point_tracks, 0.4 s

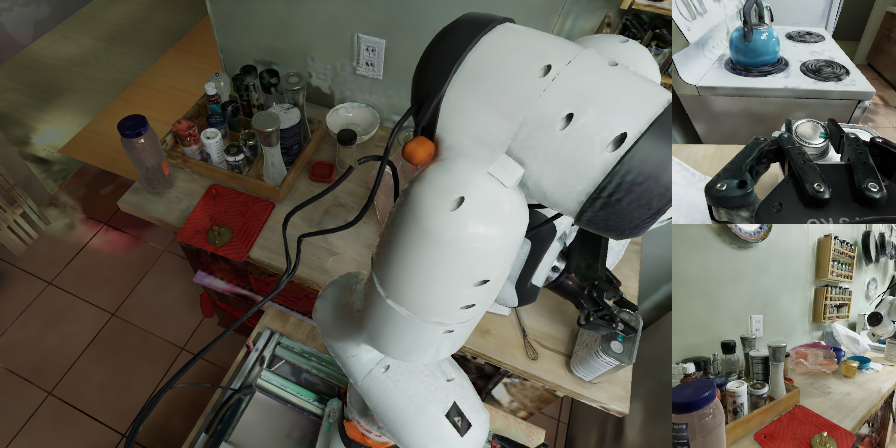R 515 167 797, 83 56 6, -44 71 -56, 43. Camera 878, 0 -58 -81
0: (573.8, 281.0, 0.790)
1: (629.6, 304.2, 0.814)
2: (626.8, 333.4, 0.780)

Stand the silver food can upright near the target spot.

0: (573.7, 285.5, 0.802)
1: (630.2, 311.3, 0.818)
2: (628.2, 330.3, 0.797)
